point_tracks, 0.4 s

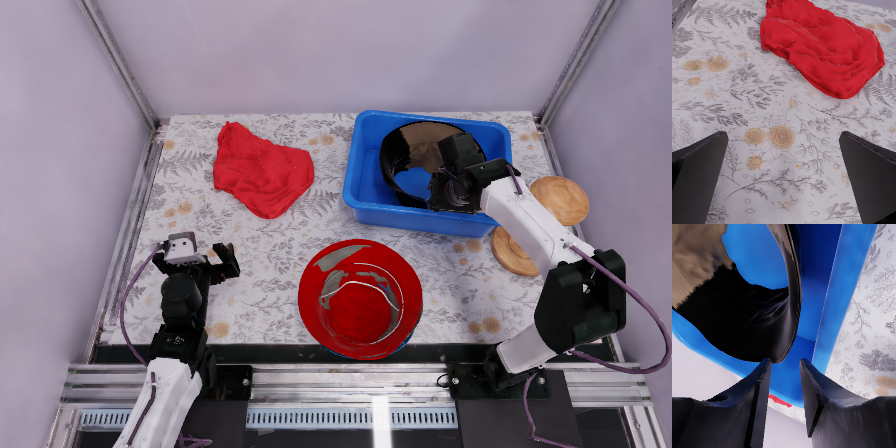R 214 -64 967, 7 4 100, -11 99 -3, 25. L -280 57 960, -7 -77 63, 98 -16 -9, 92. Camera 976, -2 -51 -86
0: (442.5, 188.7, 0.848)
1: (434.3, 185.1, 0.968)
2: (432.3, 205.2, 0.966)
10: (201.2, 298.2, 0.884)
11: (232.7, 245.9, 0.955)
12: (183.6, 254.0, 0.965)

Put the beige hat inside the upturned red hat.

0: (439.4, 188.8, 0.881)
1: (431.9, 185.2, 1.001)
2: (430.0, 204.9, 1.000)
10: (201.2, 298.2, 0.884)
11: (232.7, 245.8, 0.954)
12: (183.6, 254.0, 0.965)
